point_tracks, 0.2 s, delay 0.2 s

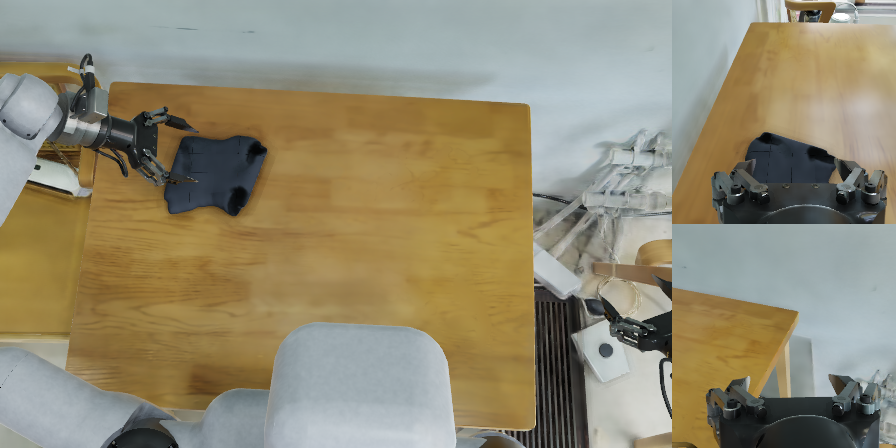R 441 96 1264, -28 -56 78, 94 -31 11, 88. L -238 -114 1404, 73 19 66, 3 95 -30, 87. Camera 1414, 0 -31 -95
0: (675.1, 340.0, 1.170)
1: (595.4, 298.8, 1.258)
2: (659.9, 275.9, 1.270)
10: (130.8, 137.7, 1.324)
11: (193.8, 185.9, 1.387)
12: (195.0, 126.6, 1.420)

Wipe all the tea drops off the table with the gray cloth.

done
